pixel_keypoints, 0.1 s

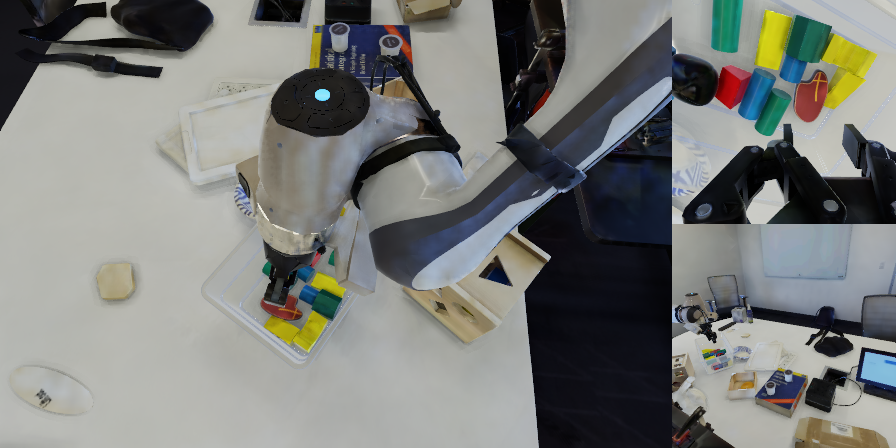R -79 82 556, -19 50 84, -19 82 -53, 49. Camera 647, -1 -45 -89

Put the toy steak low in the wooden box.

R447543536448562531434625529
